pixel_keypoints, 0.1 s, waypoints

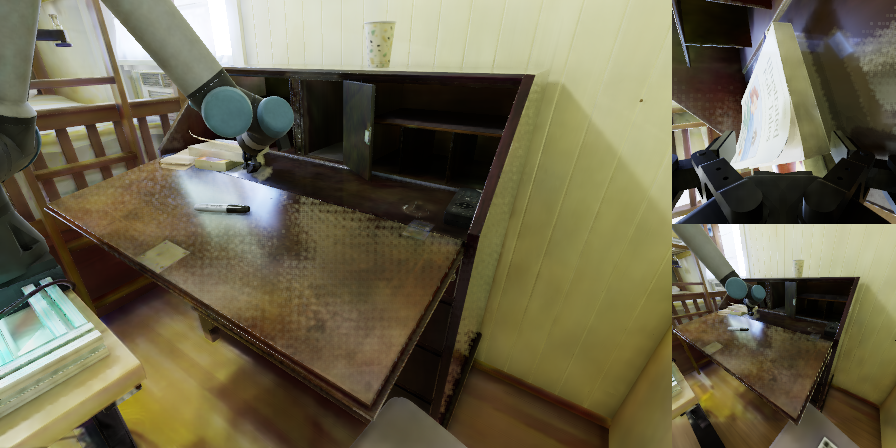R -268 -206 912, -51 5 86, 26 96 10, 85. Camera 296, -1 -88 -47

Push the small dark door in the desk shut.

R419372489400360490412419490
